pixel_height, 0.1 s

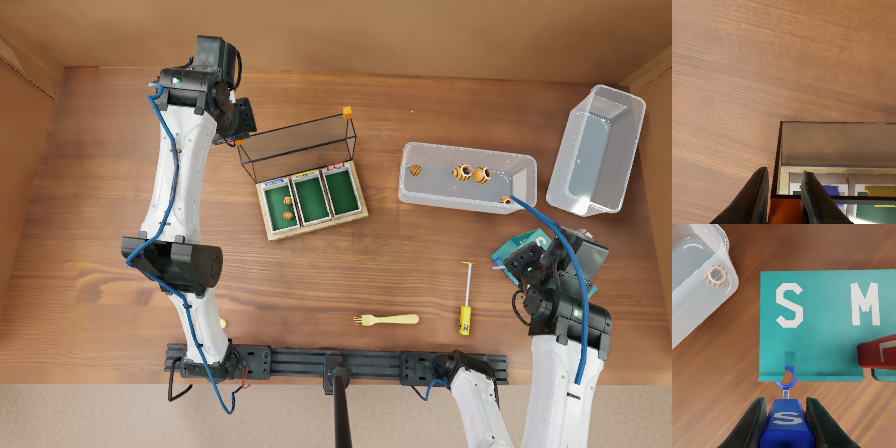R 386 669 63, 40 85 35, 63 2 -77, 18. L -210 674 343, -8 96 25, 97 1 25, 16. Camera 862, 0 98 20, 100 0 0

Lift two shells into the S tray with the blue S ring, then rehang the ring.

R536262192499499497485 L238133185497502499495
